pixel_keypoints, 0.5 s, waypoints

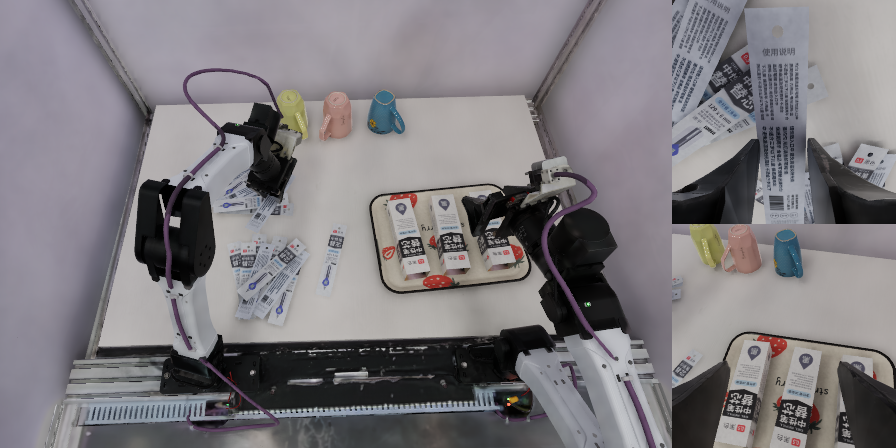R 275 -53 727, -32 -76 57, 95 -25 21, 83. L -151 -71 974, 14 22 97, 91 36 -22, 34. Camera 907, -1 -46 -89

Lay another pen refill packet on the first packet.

R691535500627467500676447500 L476507445494521456475515451
